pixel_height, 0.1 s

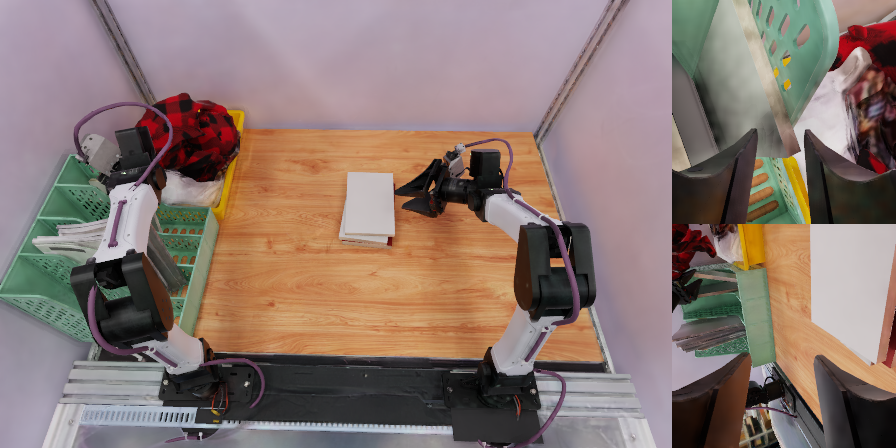R 157 787 569, -82 38 43, 38 92 -9, 49. L -467 737 574, -69 54 48, 40 -25 88, 31. Camera 939, -1 85 53, 100 1 0

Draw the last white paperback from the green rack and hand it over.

R405197152500500500501 L136185198500501503501
